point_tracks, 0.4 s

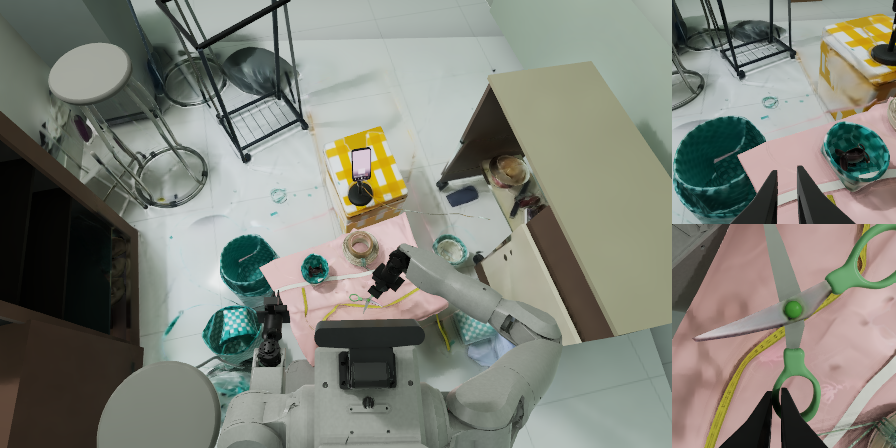R 161 242 1402, -26 66 71, -76 -59 27, 6. L -200 235 1286, -2 -70 71, 100 0 3, 12. Camera 1511, -1 -41 -91
0: (392.1, 271.5, 1.317)
1: (383.0, 292.5, 1.398)
2: (377.3, 288.0, 1.406)
10: (272.8, 326.4, 1.201)
11: (280.9, 294.3, 1.287)
12: (271.4, 294.3, 1.286)

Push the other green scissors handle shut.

0: (392.1, 271.5, 1.317)
1: (382.3, 292.0, 1.399)
2: (378.0, 288.5, 1.405)
10: (284.8, 323.4, 1.230)
11: (300.8, 293.3, 1.308)
12: (291.7, 291.2, 1.312)
